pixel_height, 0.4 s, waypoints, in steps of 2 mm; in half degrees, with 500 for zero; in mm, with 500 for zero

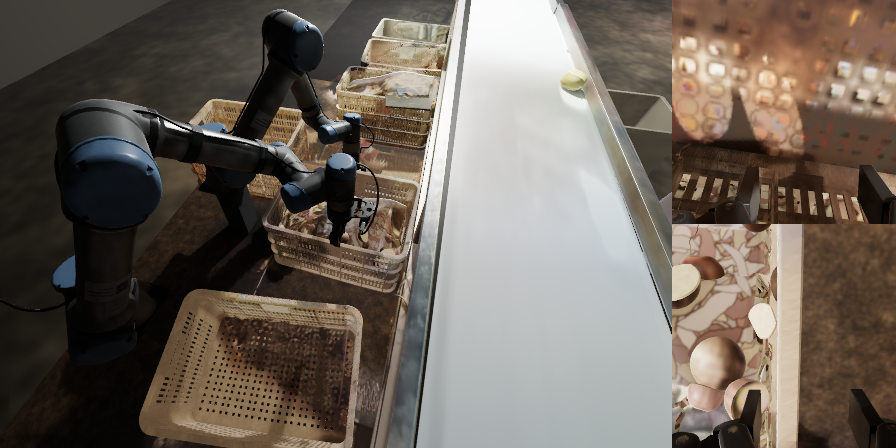R 10 807 572, 0 100 0, -29 0 -96, 51. L 65 1014 1016, 0 95 -30, 100 -2 -7, 56. Camera 1122, 0 79 61, 100 0 0

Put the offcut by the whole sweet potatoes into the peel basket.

R340230180504499498499 L345180056529460530492
